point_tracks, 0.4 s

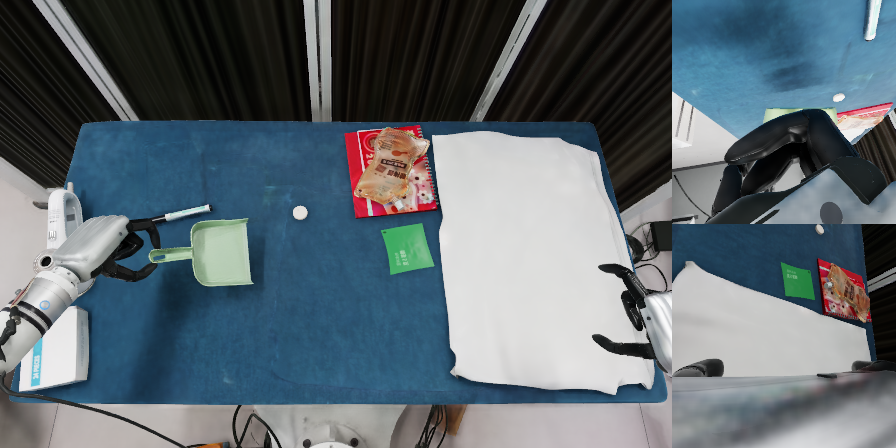R 398 120 655, -63 -11 77, -3 -99 -17, 100, tips -30 73 137, -36 156 139, -42 82 97, -58 80 89, -63 82 58. L -295 53 722, 69 26 68, 12 -96 25, 21, tips 7 94 117, 23 112 142, 29 81 92, 42 78 76, 60 72 74. Camera 854, 0 -38 -93
0: (706.5, 328.5, 0.563)
1: (600.9, 342.9, 0.665)
2: (606.3, 265.9, 0.645)
3: (-0.030, 0.073, 0.137)
4: (-0.036, 0.156, 0.139)
5: (-0.042, 0.082, 0.097)
6: (-0.058, 0.080, 0.089)
7: (-0.063, 0.082, 0.058)
10: (76.5, 239.0, 0.641)
11: (158.7, 244.4, 0.727)
12: (153.2, 268.9, 0.717)
13: (0.007, 0.094, 0.117)
14: (0.023, 0.112, 0.142)
15: (0.029, 0.081, 0.092)
16: (0.042, 0.078, 0.076)
17: (0.060, 0.072, 0.074)

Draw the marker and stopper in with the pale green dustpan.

10: (97.9, 277.1, 0.675)
11: (177.4, 276.2, 0.748)
12: (176.8, 287.9, 0.742)
13: (0.007, 0.094, 0.118)
